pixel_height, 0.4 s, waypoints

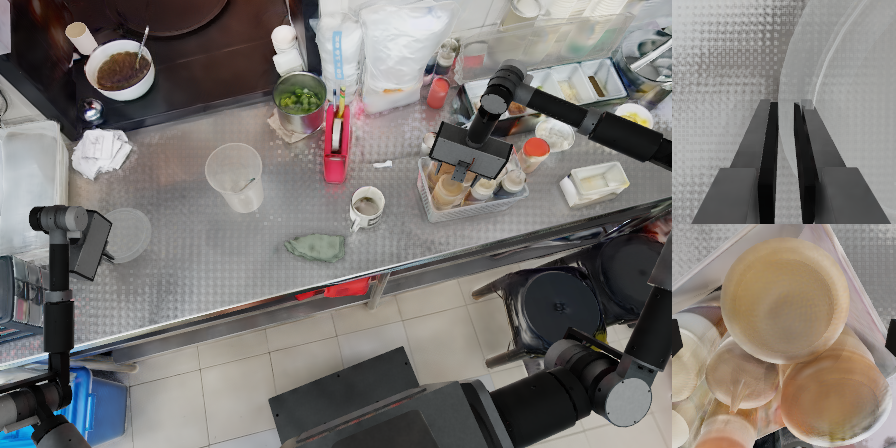R 285 956 484, 0 100 -1, -93 1 38, 81. L -594 1131 331, 0 100 0, 13 0 99, 6. Base. Camera 1157, 0 93 36, 100 0 0

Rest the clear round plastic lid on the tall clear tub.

R455177201500500500501 L117246063503500497494 B500500503
